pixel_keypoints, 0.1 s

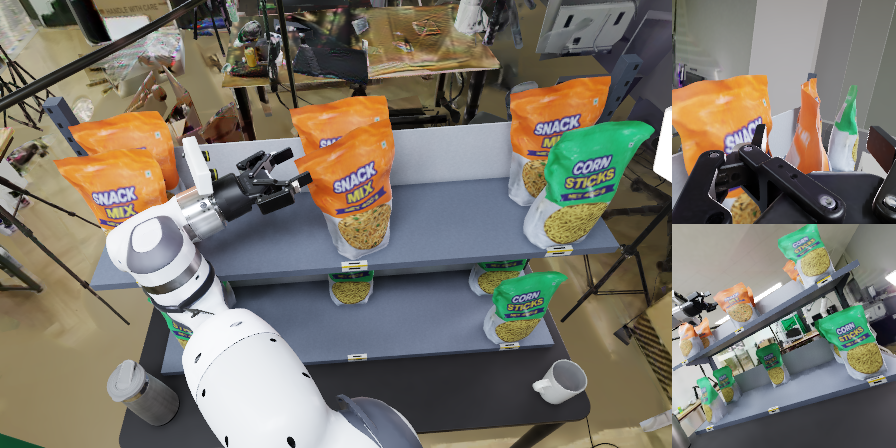R -62 -110 719, 87 -46 17, 44 57 -69, 88. Camera 1182, -5 -64 -77

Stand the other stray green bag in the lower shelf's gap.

R378470476430401480451448471
